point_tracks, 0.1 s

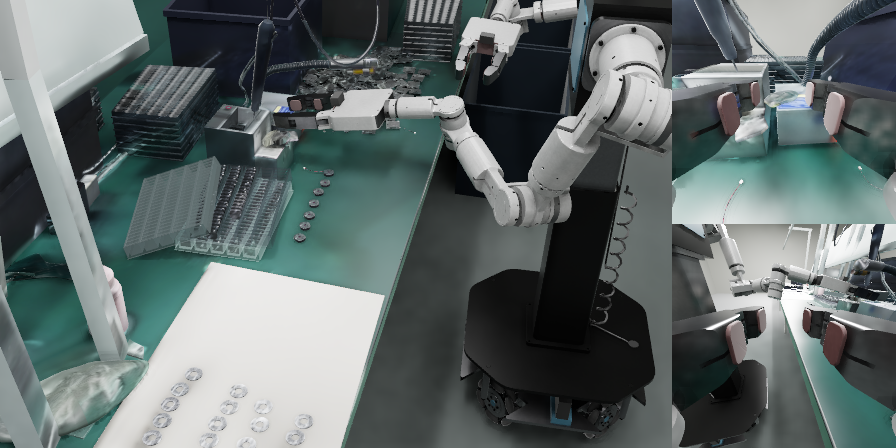R 384 -416 2361, -36 65 -67, -93 -21 30, 69. L -134 -294 2206, -93 -2 38, 33 -53 78, 83. Base. Camera 1165, 0 -81 -58
0: (483.3, 53.6, 2.441)
1: (488.6, 78.2, 2.347)
2: (457.4, 73.3, 2.374)
10: (327.1, 110.3, 2.161)
11: (292.2, 103.6, 2.246)
12: (277.4, 120.1, 2.166)
base: (0.000, 0.000, 0.000)

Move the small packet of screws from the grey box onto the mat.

0: (483.3, 53.5, 2.441)
1: (488.6, 78.2, 2.347)
2: (457.4, 73.3, 2.374)
10: (326.0, 111.4, 2.163)
11: (290.8, 104.6, 2.247)
12: (276.3, 120.9, 2.167)
